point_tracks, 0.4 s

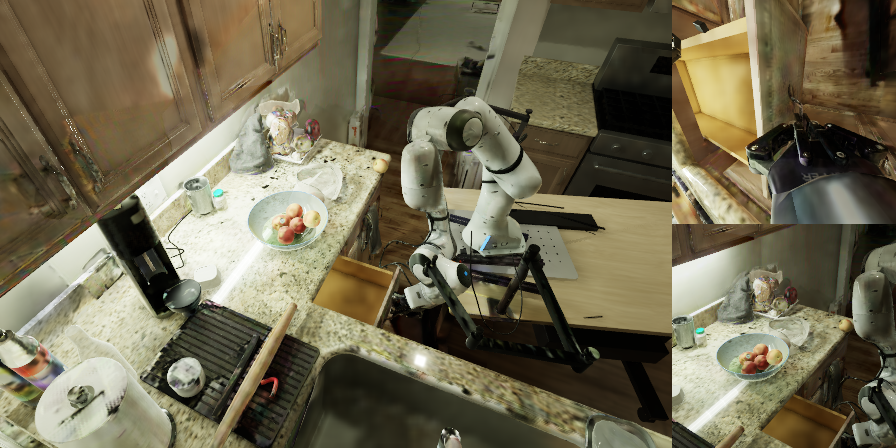R 208 310 1318, -47 47 75, 80 59 12, 9. Camera 1027, 0 -71 -70
0: (416.0, 300.9, 1.228)
1: (391.6, 309.3, 1.316)
2: (397.9, 313.9, 1.319)

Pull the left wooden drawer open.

0: (418.7, 301.6, 1.224)
1: (396.0, 311.3, 1.314)
2: (400.5, 314.5, 1.315)
